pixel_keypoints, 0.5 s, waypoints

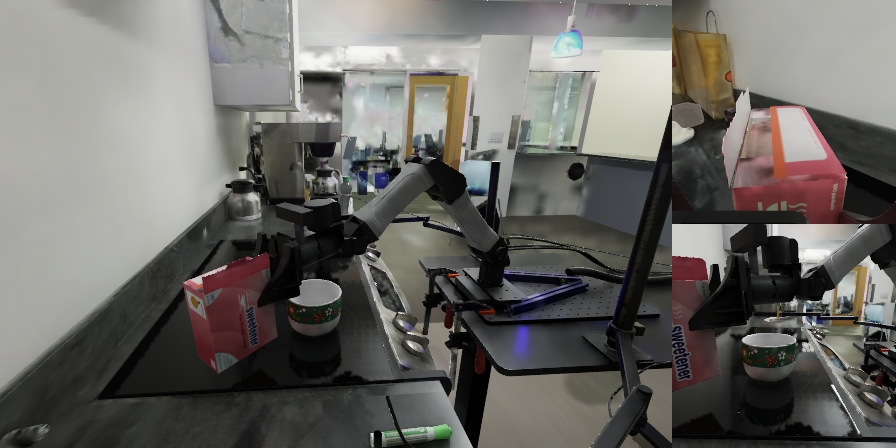R -152 131 606, -73 27 -62, -68 -20 71, 61. Camera 441, 0 -96 -29

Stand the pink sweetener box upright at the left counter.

R482638308430705280407671291
